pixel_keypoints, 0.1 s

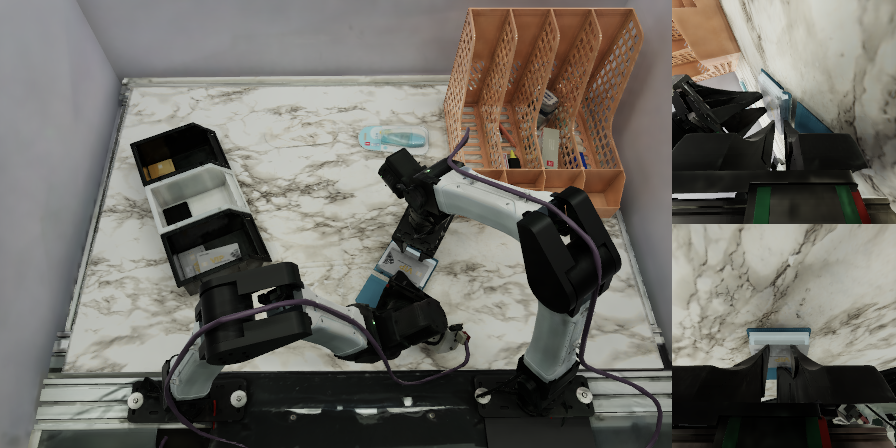R 158 50 1024, 13 30 94, 87 43 -26, 34. L 128 111 1001, 41 -36 83, -28 82 50, 15. Camera 955, 0 -49 -87

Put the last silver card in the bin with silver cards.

R579514509566532508593551505 L544631501562593499567576502
